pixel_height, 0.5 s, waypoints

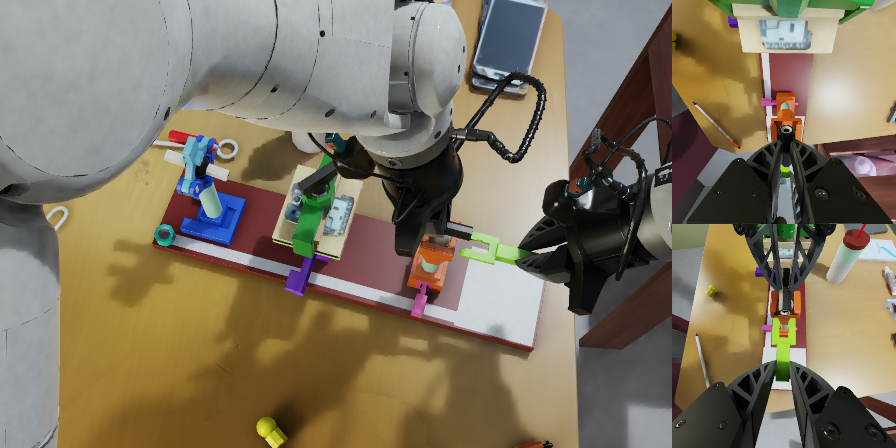R 202 690 268, -49 86 13, 27 0 96, 15. L 106 669 296, 28 96 -8, 27 1 96, 14. Camera 834, 0 91 41, 100 0 0

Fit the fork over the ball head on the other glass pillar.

R532257145500500500485 L439229154500500500486
